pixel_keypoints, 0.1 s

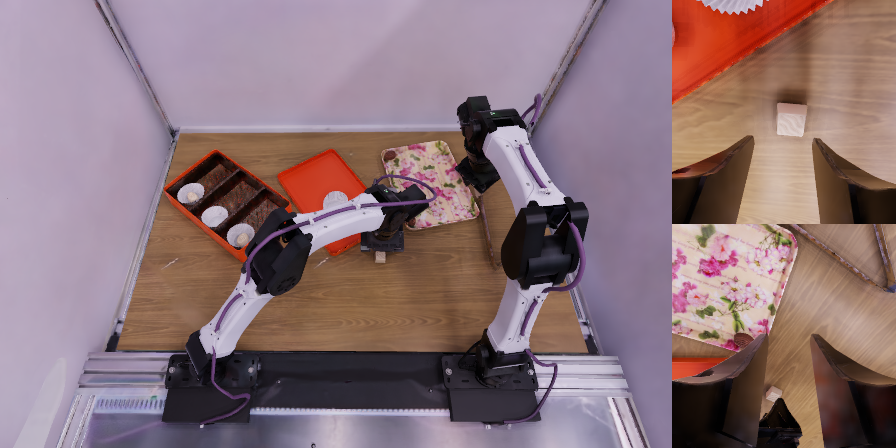R 332 -90 954, 41 25 88, 54 71 -45, 36. L 110 66 1021, 0 22 98, 100 0 0, 50. Camera 952, -2 -53 -85

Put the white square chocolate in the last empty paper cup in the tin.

R632416500631433498645454502 L548532521559543517529542520
